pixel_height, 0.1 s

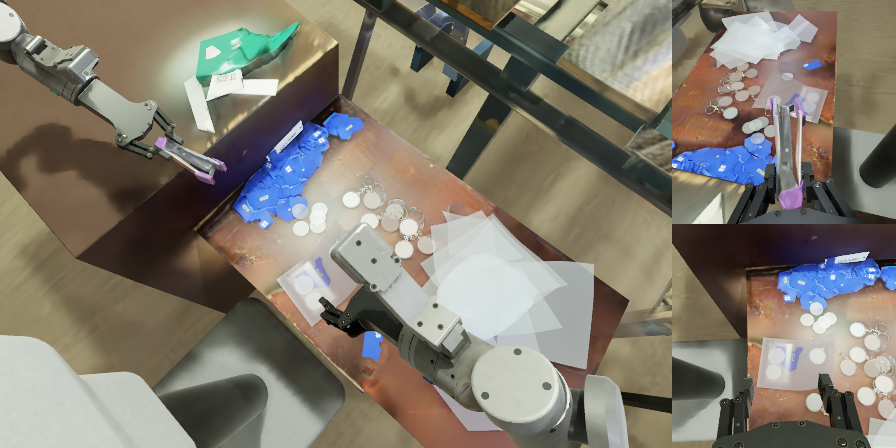R 10 483 85, -52 71 48, 68 0 73, 61. L -272 520 319, 77 49 -41, -48 1 -88, 25. Camera 773, 0 94 34, 100 0 0

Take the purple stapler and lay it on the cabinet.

R345285290500500500501 L148132248500491501489
